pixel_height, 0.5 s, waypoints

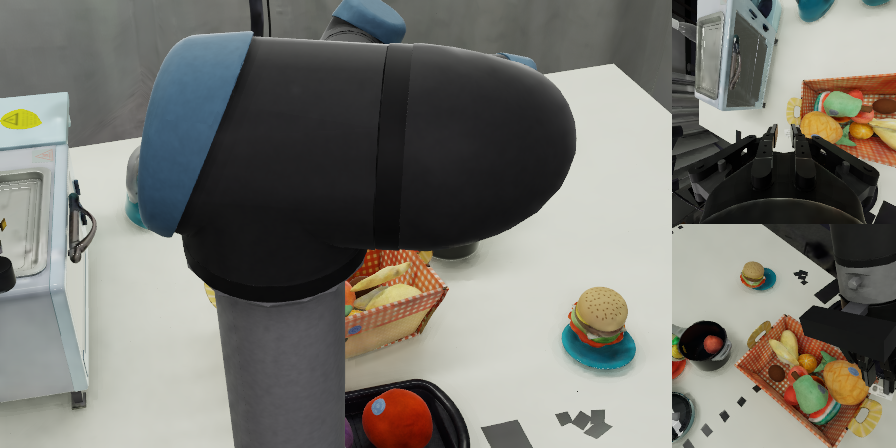R -101 680 885, -49 87 -8, 79 47 39, 22. Camera 915, 0 61 79, 100 0 0

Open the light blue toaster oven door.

R131199223480517525501
